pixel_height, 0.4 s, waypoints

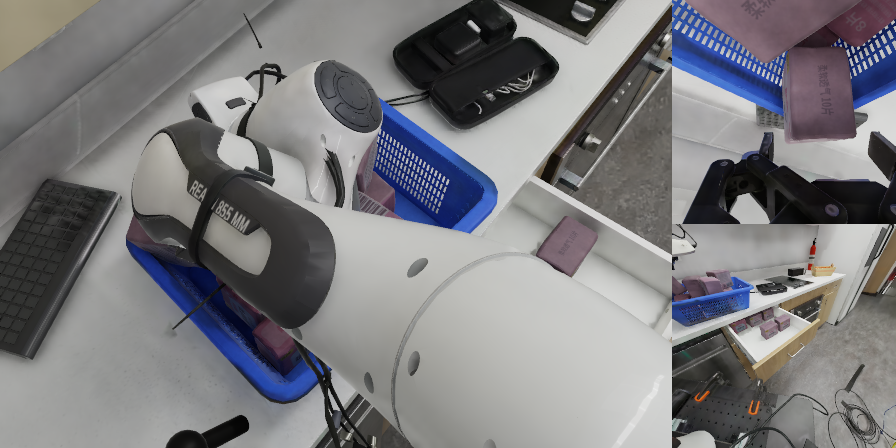R -214 651 393, -61 78 16, -15 8 -99, 81. Camera 851, -4 87 50, 100 4 0

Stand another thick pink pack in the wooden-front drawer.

R190217196502513501500
